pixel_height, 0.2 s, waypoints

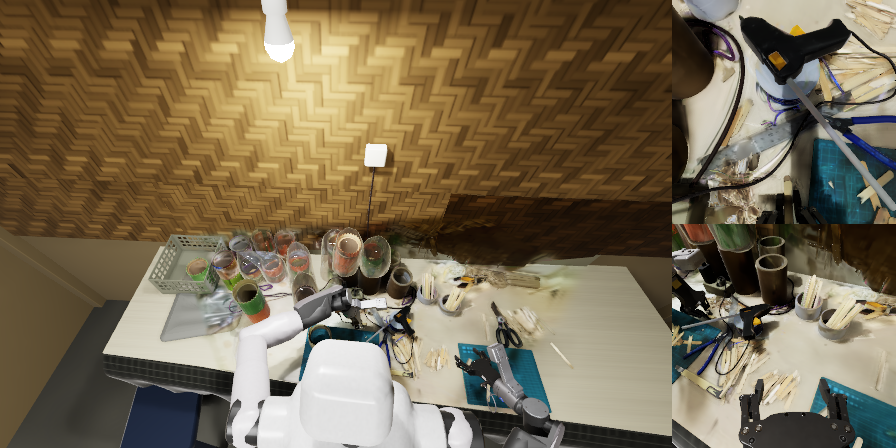R 466 1067 293, -29 59 75, 94 4 33, 70. L 113 1228 469, 35 94 2, 4 0 -100, 13. Camera 1240, 0 77 64, 100 0 0

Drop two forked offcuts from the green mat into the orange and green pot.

L360324007500500501487
